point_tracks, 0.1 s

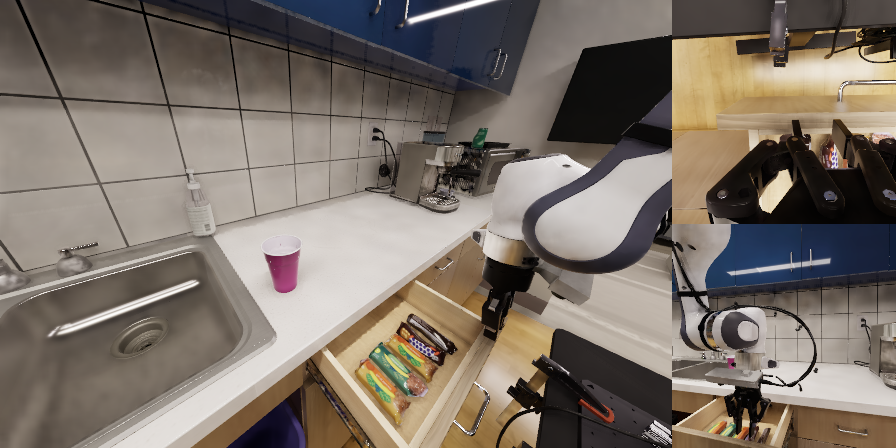R 333 220 448, 5 95 31, -76 24 -60, 36. Camera 553, 3 -91 -42
0: (505.4, 278.9, 0.410)
1: (497.8, 321.4, 0.465)
2: (489.4, 335.4, 0.431)

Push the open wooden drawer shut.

0: (526.2, 289.3, 0.390)
1: (515.8, 331.9, 0.445)
2: (508.7, 347.7, 0.412)
